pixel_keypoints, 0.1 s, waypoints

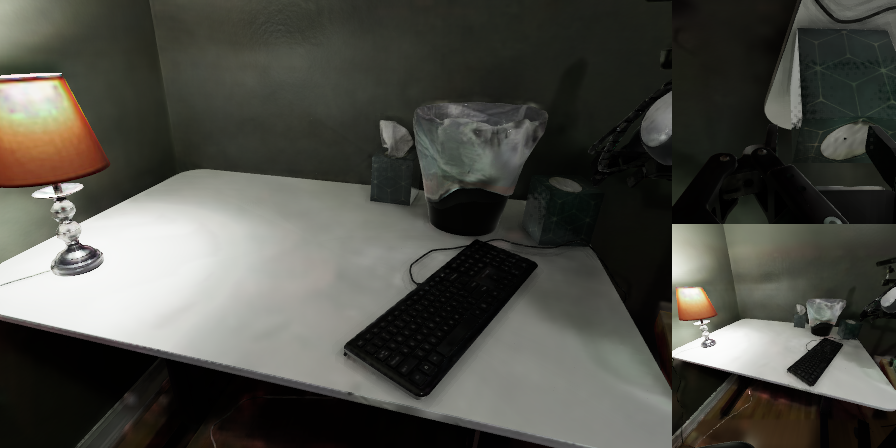R 554 -84 832, 1 46 89, -100 -2 2, 67. Camera 451, 0 -90 -43

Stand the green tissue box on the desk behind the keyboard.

R799380554781435548744434547
